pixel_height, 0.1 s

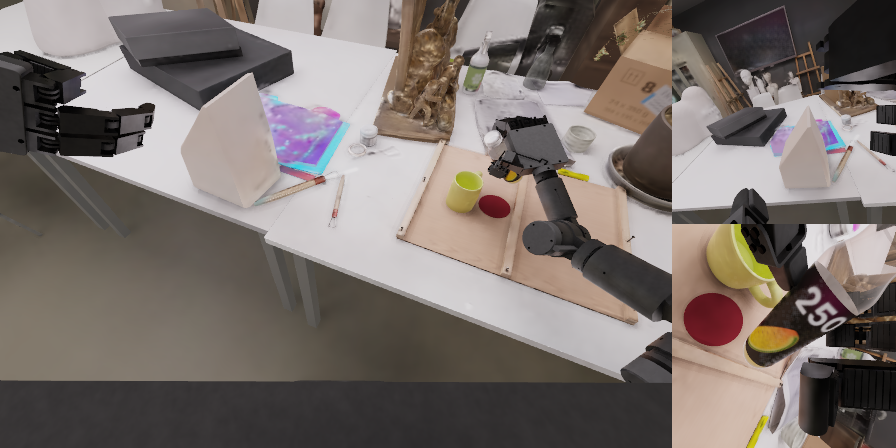R 416 552 647, -11 88 46, -40 38 -83, 35, tips -59 -71 131, -70 -116 136, -43 -128 132, -6 -90 64. L -379 247 396, -30 46 84, 95 6 31, 129, tips -61 48 147, -95 192 126, -74 219 119, -11 105 32. Base. Camera 722, -1 79 61, 100 1 0

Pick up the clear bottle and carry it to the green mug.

R506162161504518551465t500500501i500500500m500500500r500500500 L063109476500500500501t500500500i500500500m500500500r500500500 B500500500
